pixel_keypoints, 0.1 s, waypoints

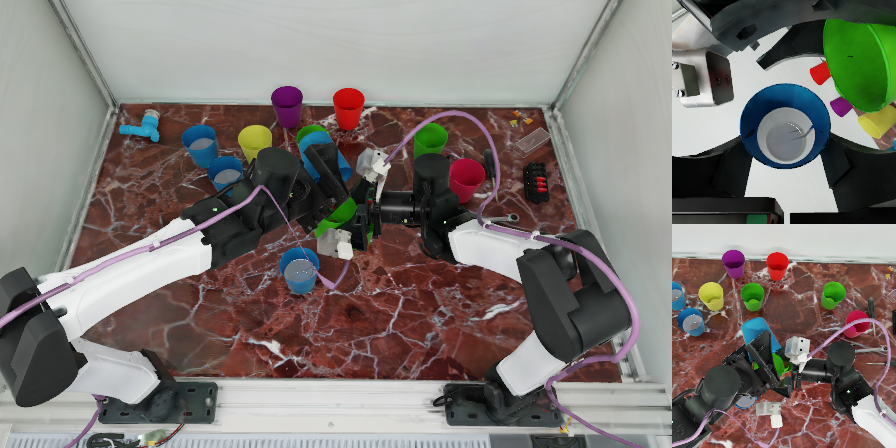R -3 -10 879, -98 -4 20, -16 76 -63, 69. L -23 -101 813, 61 -34 72, -54 48 69, 70. Camera 923, 1 -52 -86

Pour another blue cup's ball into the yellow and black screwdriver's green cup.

R564495500502467497495519502 L433435517476448508497393524
